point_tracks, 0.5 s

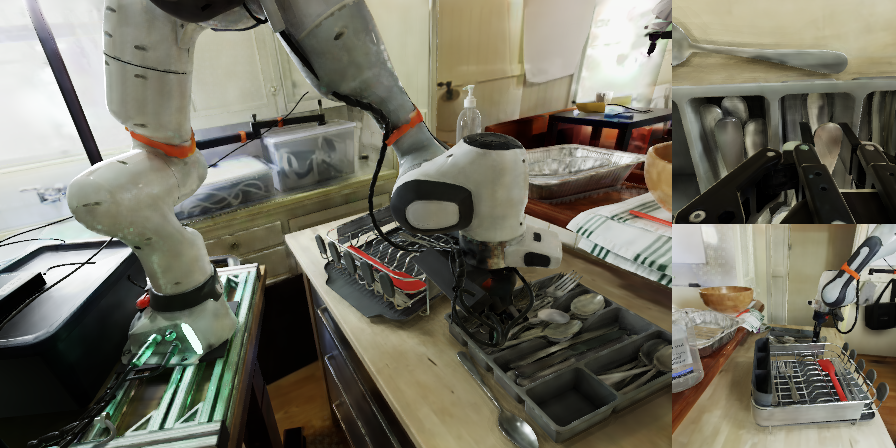R 270 187 576, 21 86 46, -29 -40 87, 20. Camera 507, -11 -90 -43
0: (490.2, 277.1, 0.520)
1: (497.9, 338.8, 0.559)
2: (481.9, 323.2, 0.593)

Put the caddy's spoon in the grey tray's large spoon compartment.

0: (496.1, 280.0, 0.524)
1: (500.8, 337.0, 0.570)
2: (492.2, 329.4, 0.587)
